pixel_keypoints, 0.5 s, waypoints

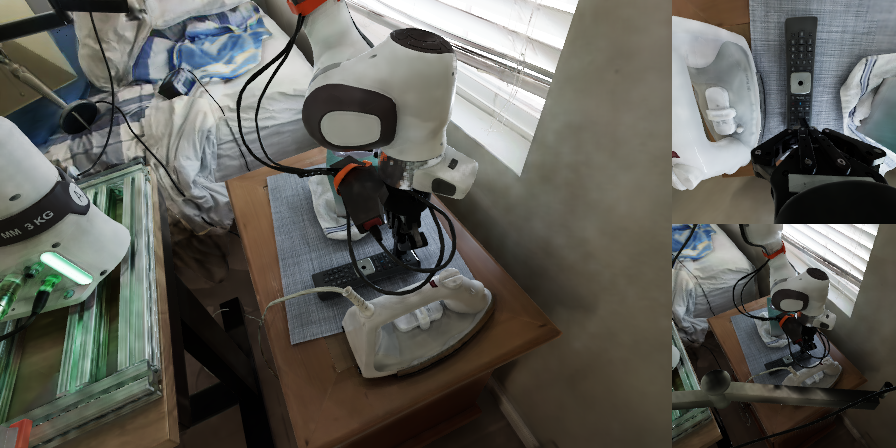R 113 44 611, 6 69 72, -27 -68 68, 0. Camera 542, -14 -66 -74

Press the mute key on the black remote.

R565461496564541499559529499
